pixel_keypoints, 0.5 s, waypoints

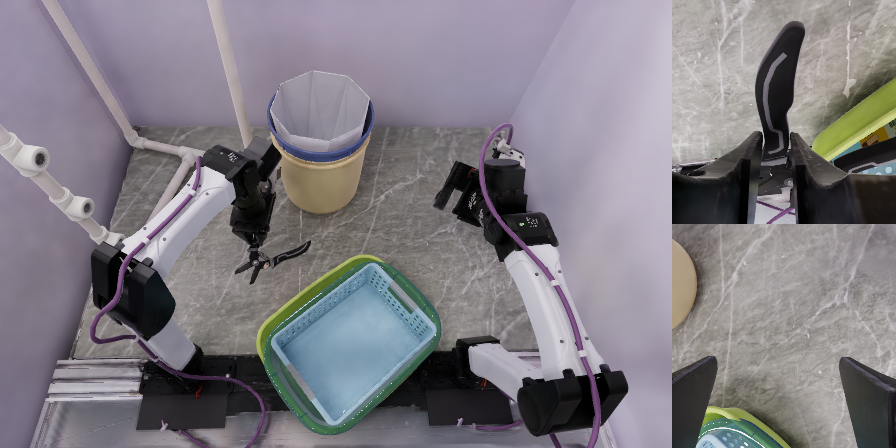R 263 -44 865, 1 -36 93, 93 35 13, 91. L -174 31 886, 1 37 93, 99 15 -7, 21. Camera 954, 3 -51 -86

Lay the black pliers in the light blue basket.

R640499500 L489581409498606419490599421
